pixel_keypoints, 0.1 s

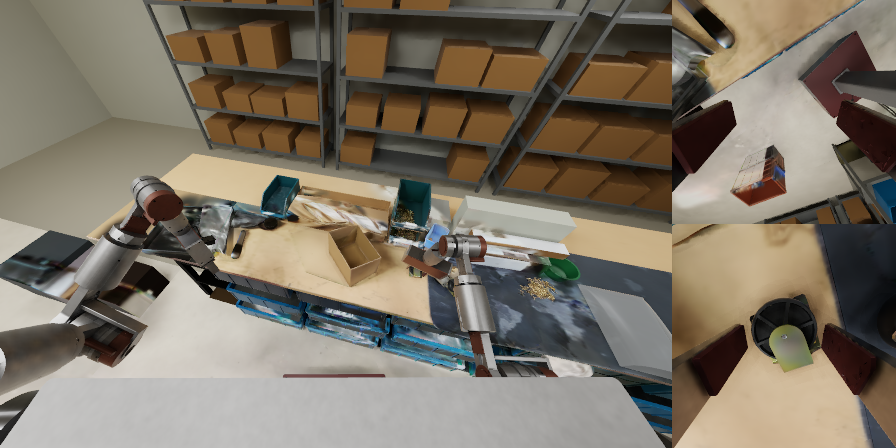R 324 185 915, 4 41 91, 88 42 -23, 62. L -415 121 735, 3 67 74, 72 49 -48, 84. Base. Camera 830, 1 -67 -74

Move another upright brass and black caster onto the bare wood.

R589558500571563499587575502 L354521500 B500500500
